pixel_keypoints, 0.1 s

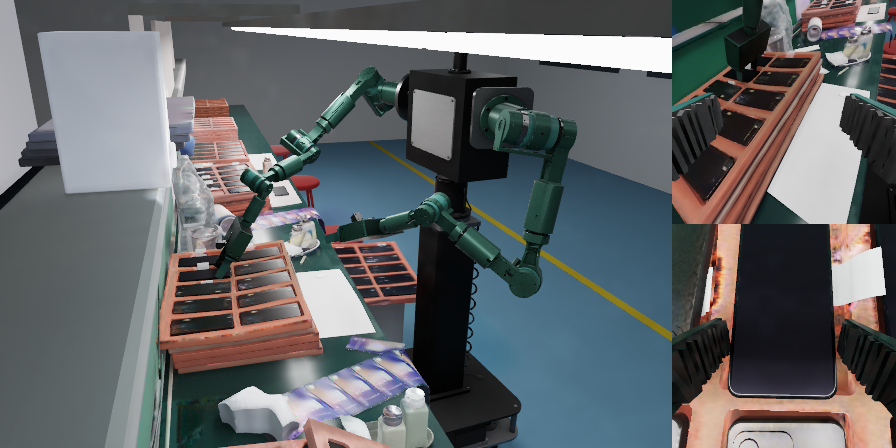R -369 142 1723, -51 84 15, -24 -31 92, 76. L 14 38 1516, -67 19 72, 72 -6 69, 80. Camera 841, 0 -94 -34

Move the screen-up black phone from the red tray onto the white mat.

R402517499384572503383557495 L535509501517519501492523501
